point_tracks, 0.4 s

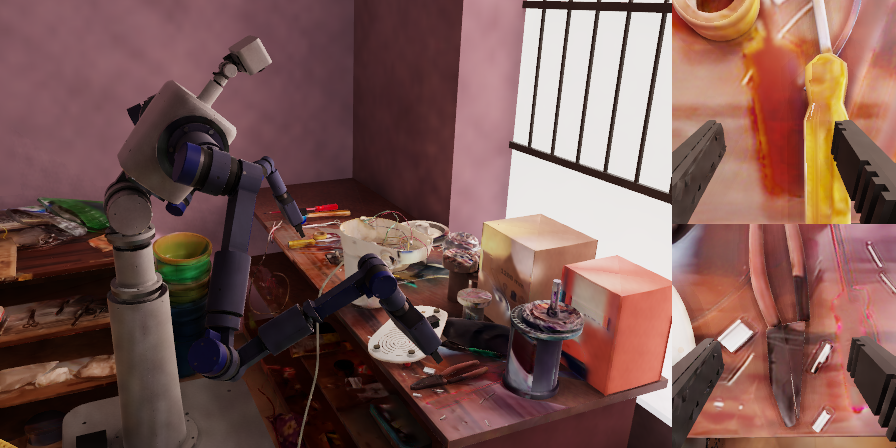R 214 288 1430, 51 71 48, 38 32 -87, 54. L -129 27 2259, 37 81 45, 34 33 -88, 47. Camera 849, 0 -94 -34
0: (406.6, 317.3, 1.373)
1: (422.5, 343.5, 1.463)
2: (439.2, 359.8, 1.398)
10: (286.1, 203.7, 2.205)
11: (302.5, 234.7, 2.230)
12: (297.1, 228.4, 2.288)

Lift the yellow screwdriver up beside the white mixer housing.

0: (403.5, 306.0, 1.360)
1: (419.6, 333.3, 1.450)
2: (436.2, 349.2, 1.386)
10: (284.8, 206.0, 2.182)
11: (300.9, 237.5, 2.207)
12: (295.4, 231.1, 2.265)
